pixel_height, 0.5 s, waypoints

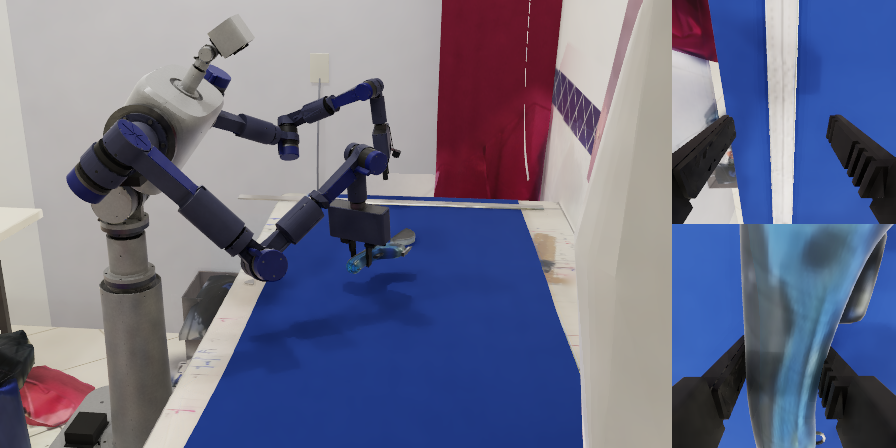R 64 745 1781, 7 99 12, 88 -1 -48, 33. L 162 709 2423, 13 99 -2, -11 0 -99, 59. Camera 814, 0 34 94, 100 0 0

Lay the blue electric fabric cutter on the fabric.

R328241071500570500467 L386173105500500500501
